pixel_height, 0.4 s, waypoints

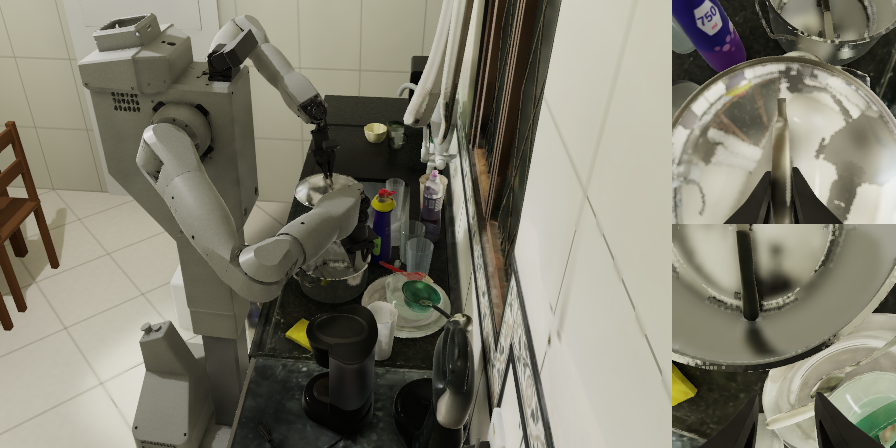R 64 1119 1449, 4 100 2, 92 -5 40, 34. L -24 1051 1822, 20 81 -55, -94 0 -33, 13. Camera 1281, 0 56 83, 100 0 0

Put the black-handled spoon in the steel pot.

R377265173495502495501 L329175230500500500487
